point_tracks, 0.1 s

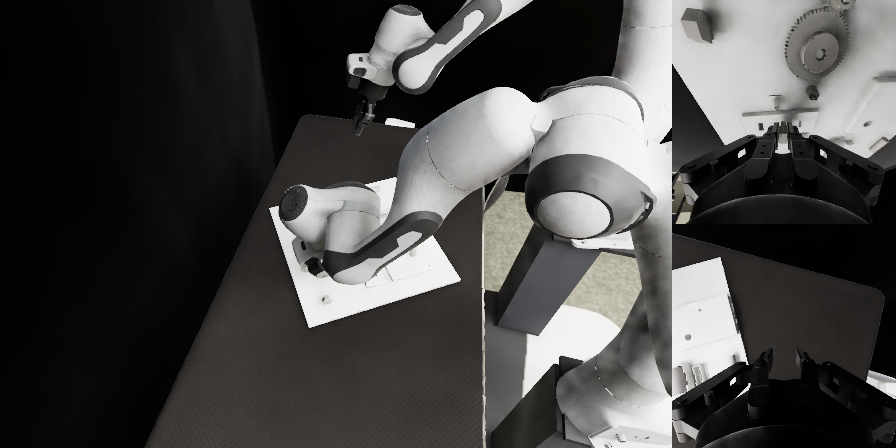R 60 -279 1228, -31 64 71, -5 -75 66, 33. L 59 85 1044, 42 37 83, -34 -78 52, 11. Camera 890, 0 -66 -75
0: (373.1, 88.2, 1.143)
1: (358.3, 130.5, 1.211)
2: (356.7, 119.2, 1.246)
10: (340.3, 242.7, 0.944)
11: (358.4, 254.4, 1.052)
12: (363.2, 265.2, 1.036)

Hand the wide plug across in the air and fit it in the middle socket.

0: (373.1, 88.1, 1.143)
1: (358.3, 130.4, 1.211)
2: (356.7, 119.2, 1.245)
10: (337.9, 243.9, 0.948)
11: (356.6, 257.1, 1.053)
12: (359.6, 264.1, 1.043)
